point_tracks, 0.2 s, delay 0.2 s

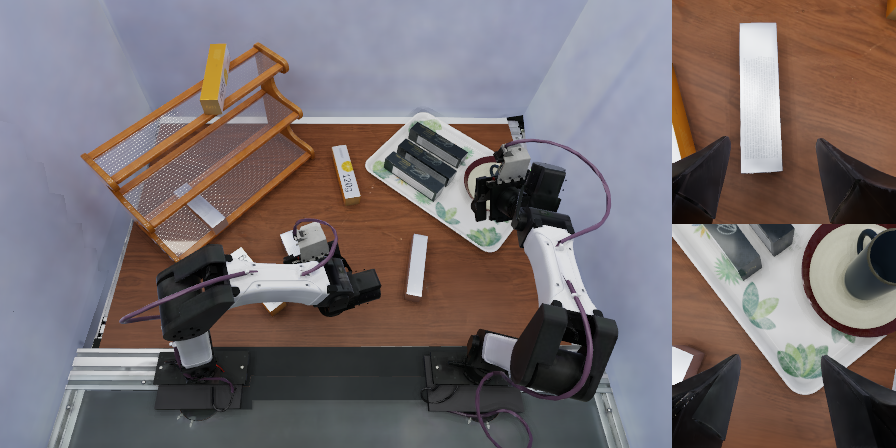R 354 -52 945, -15 -38 91, 98 -18 8, 67. L -58 100 944, -31 -42 85, 93 -33 17, 69. Camera 966, 1 -49 -87
0: (516.4, 220.9, 0.836)
1: (470.1, 204.9, 0.942)
2: (505.7, 198.3, 0.949)
10: (326.2, 296.6, 0.842)
11: (329.0, 260.4, 0.952)
12: (293.1, 273.9, 0.936)

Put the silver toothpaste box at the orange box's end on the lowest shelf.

0: (524.4, 245.3, 0.807)
1: (489.0, 217.4, 0.917)
2: (528.5, 222.6, 0.911)
10: (326.2, 297.4, 0.851)
11: (326.1, 258.7, 0.957)
12: (290.3, 273.3, 0.938)
